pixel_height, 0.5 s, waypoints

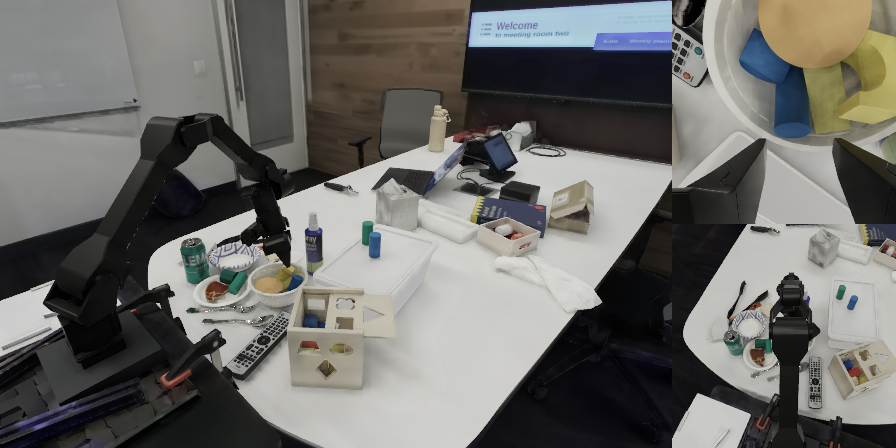R -130 503 830, 28 95 -10, -14 15 98, 37. Camera 617, -1 44 90, 100 1 0

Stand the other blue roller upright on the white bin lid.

R296281055499503502501
